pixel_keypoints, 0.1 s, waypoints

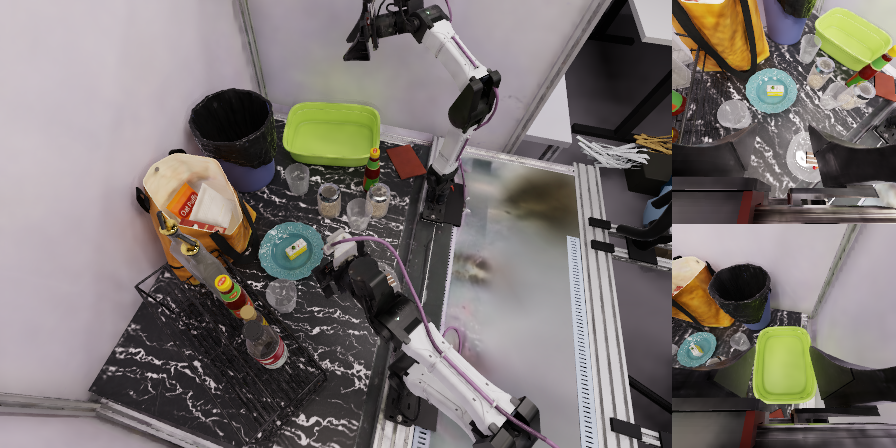R 37 -522 978, -96 5 28, 11 -85 52, 86. L -5 95 816, -52 -46 72, 80 -56 22, 83. Camera 972, 0 -52 -86

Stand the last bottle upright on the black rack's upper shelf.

R553223500511251500514220500 L526578519518515512481550515
